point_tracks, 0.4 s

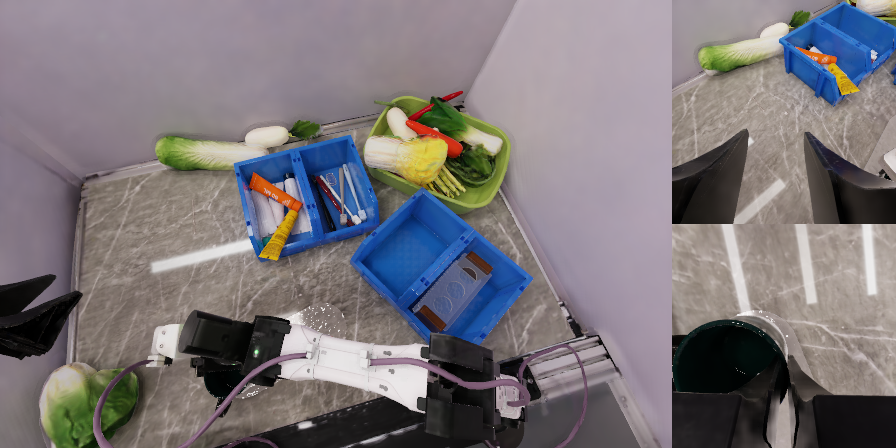R -220 251 619, -65 35 67, -8 -91 40, 8. L -407 94 450, 42 -75 52, 91 39 -17, 50. Camera 758, 0 -40 -91
0: (253.7, 344.7, 0.538)
1: (224.8, 357.6, 0.614)
2: (225.6, 342.6, 0.625)
10: (-30.7, 371.0, 0.388)
11: (72.9, 299.2, 0.444)
12: (36.5, 278.7, 0.456)

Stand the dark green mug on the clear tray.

0: (253.9, 345.1, 0.540)
1: (225.9, 355.7, 0.618)
2: (226.6, 344.9, 0.626)
10: (-30.7, 371.0, 0.388)
11: (72.9, 299.2, 0.444)
12: (36.5, 278.6, 0.456)
